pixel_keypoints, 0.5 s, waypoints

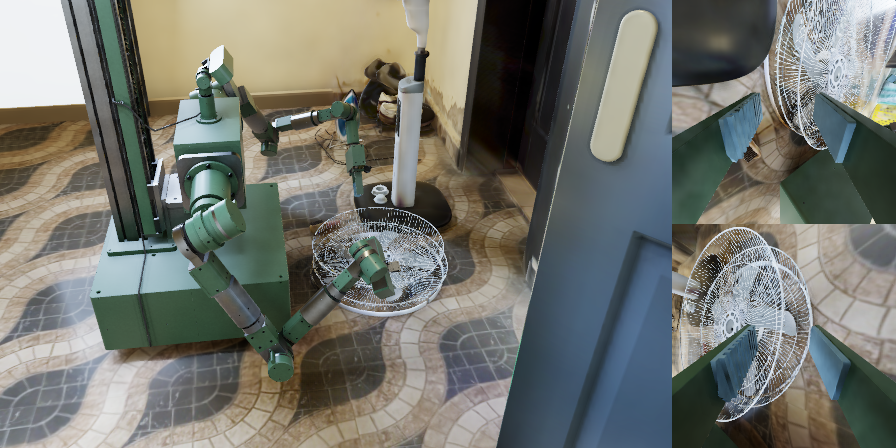R 150 157 1806, 33 34 88, 22 88 -42, 47. L 79 -113 2215, 10 99 -7, 13 -8 -99, 47. Camera 1311, 0 -83 -56

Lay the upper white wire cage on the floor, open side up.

R552576536558578533563605536 L525431494529480496526483491
